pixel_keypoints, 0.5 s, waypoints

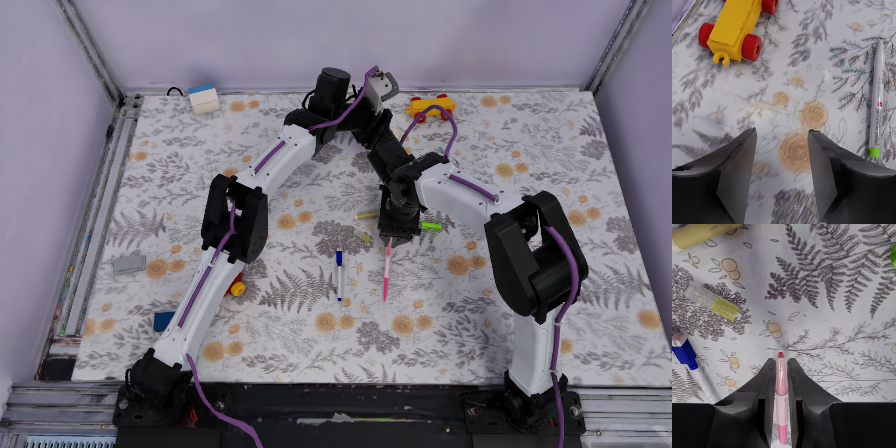R 108 30 1052, -7 28 96, 99 15 3, 10. L 111 -211 1168, 84 -13 53, 41 79 -45, 38. Camera 978, -3 -50 -87

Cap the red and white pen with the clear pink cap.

R558504529548533525557533523 L508364500559379497547348501
